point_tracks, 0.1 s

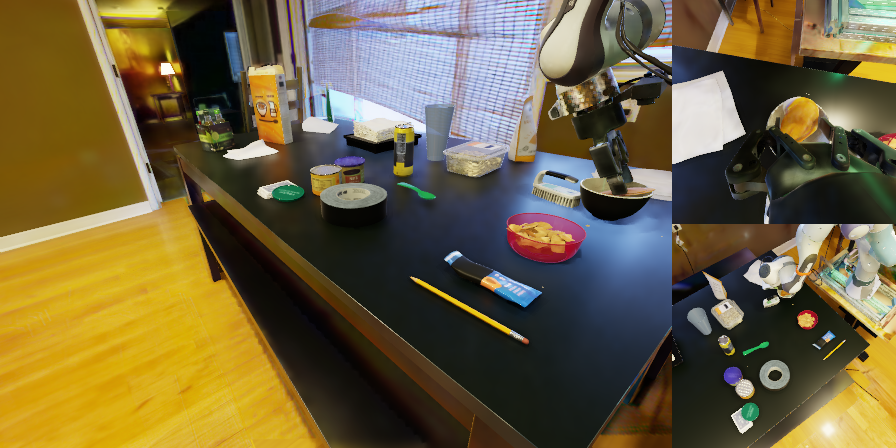R 564 -75 638, 42 91 7, -70 37 -61, 71. Camera 330, -7 -89 -45
0: (601.1, 129.1, 0.630)
1: (627.0, 179.1, 0.665)
2: (619.4, 192.9, 0.610)

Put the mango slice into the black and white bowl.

0: (601.2, 118.1, 0.622)
1: (627.5, 168.6, 0.660)
2: (620.0, 182.8, 0.600)
